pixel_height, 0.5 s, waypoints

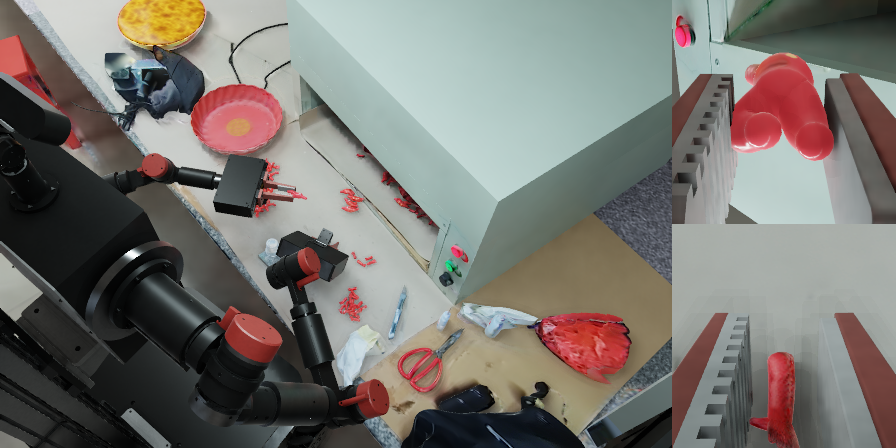R -8 1224 717, 36 67 65, 87 0 -49, 14. L -106 1093 777, 98 3 -18, 18 0 98, 18. Camera 1248, 0 84 54, 100 0 0

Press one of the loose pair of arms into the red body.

R331246018500501500499 L289192155501500500494
